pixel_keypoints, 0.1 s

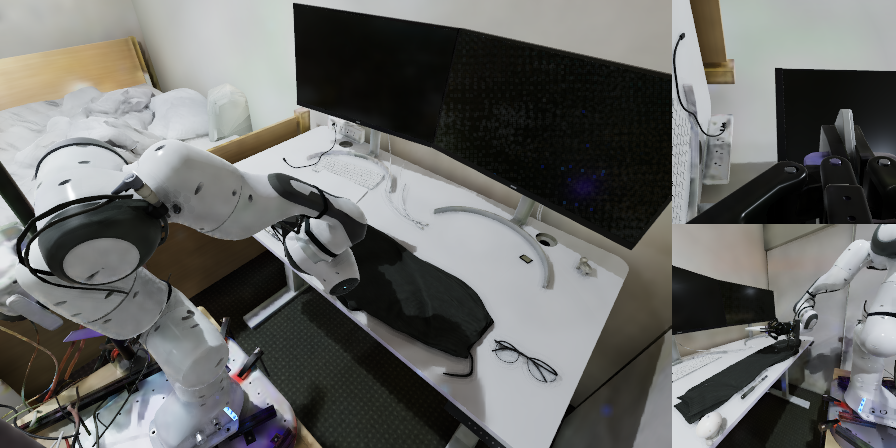R -79 -96 963, -28 -68 68, 1 -71 -70, 7. Camera 773, 0 -75 -66

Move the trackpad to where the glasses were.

R498506483484470485484462492
